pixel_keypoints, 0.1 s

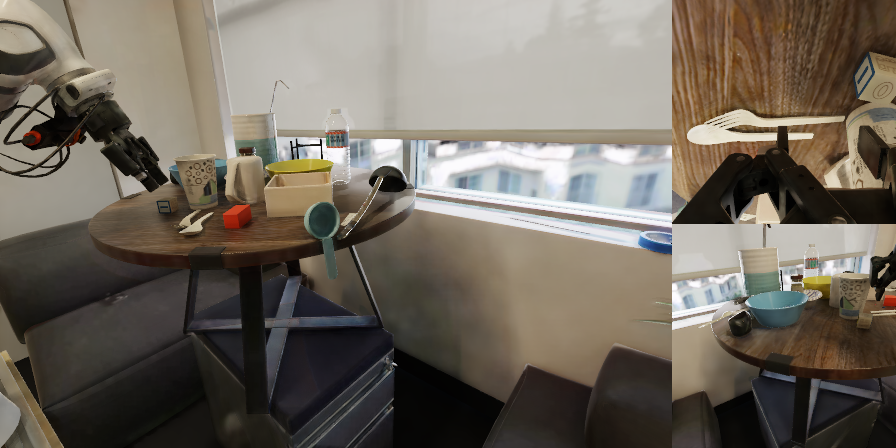R -361 -83 664, 51 78 36, -15 -33 93, 56. Camera 206, -5 -94 -34

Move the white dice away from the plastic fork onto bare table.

R279357553309439536329427541
